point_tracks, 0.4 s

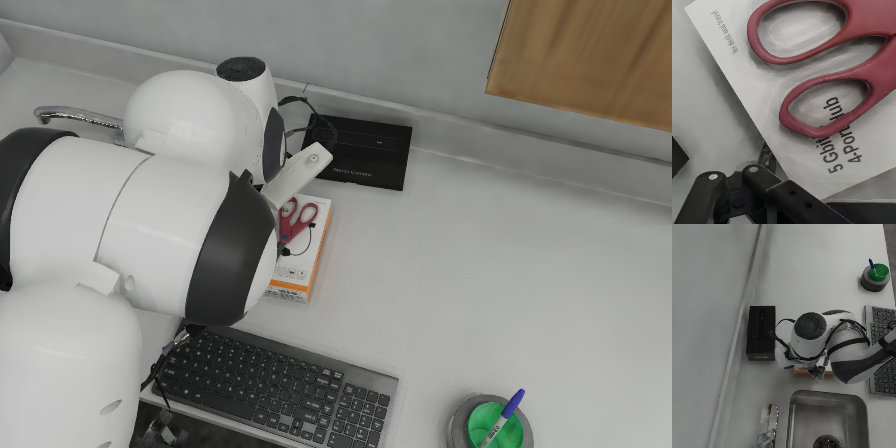R -127 -24 1081, 1 56 83, -65 64 -42, 82. Camera 911, 0 -54 -84
0: (260.3, 170.0, 0.981)
1: (286.7, 194.2, 1.102)
2: (248.9, 228.3, 1.059)

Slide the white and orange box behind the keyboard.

0: (258.7, 170.9, 0.974)
1: (284.3, 193.4, 1.096)
2: (246.9, 228.3, 1.054)
